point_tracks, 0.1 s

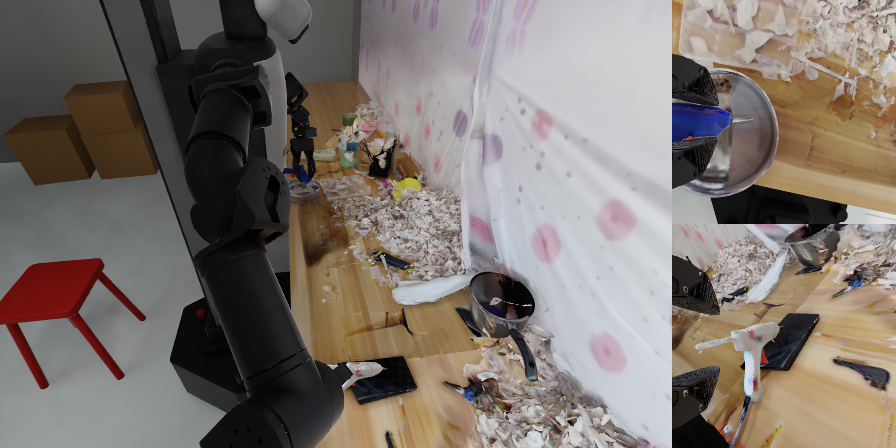R -4 288 615, 36 10 93, -68 71 19, 53. L -125 -181 1355, 6 94 34, -92 18 -35, 31. Camera 742, 0 -79 -61
0: (304.1, 408.0, 0.504)
1: (347.4, 368.9, 0.609)
2: (320.4, 393.6, 0.622)
10: (302.3, 148.8, 1.314)
11: (298.9, 179.9, 1.346)
12: (310.9, 178.3, 1.364)

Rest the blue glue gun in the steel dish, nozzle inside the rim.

0: (304.3, 408.0, 0.504)
1: (347.7, 368.7, 0.608)
2: (320.4, 393.8, 0.622)
10: (301.3, 153.9, 1.311)
11: (300.5, 184.3, 1.349)
12: (305.4, 183.8, 1.356)
